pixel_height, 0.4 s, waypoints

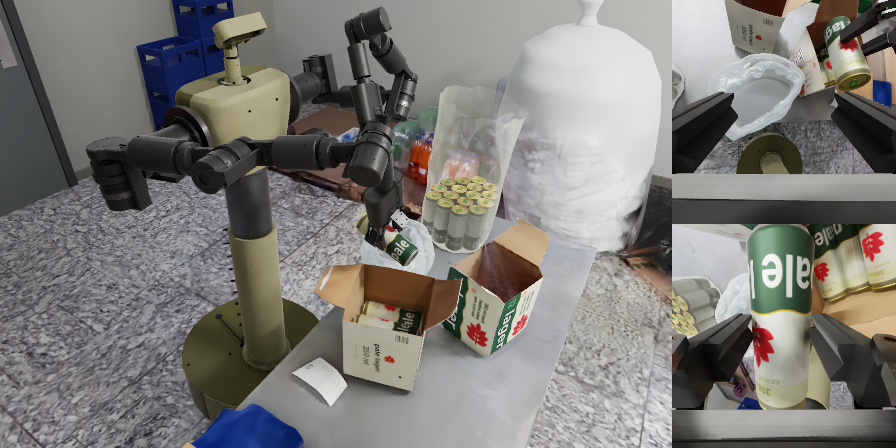R 126 653 904, 15 91 38, -67 38 -63, 51. L 117 563 1116, 22 87 -44, -57 -25 -78, 78. Camera 982, 0 56 83, 100 0 0

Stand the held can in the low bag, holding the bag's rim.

R387232328534533514489 L376165422488501493500
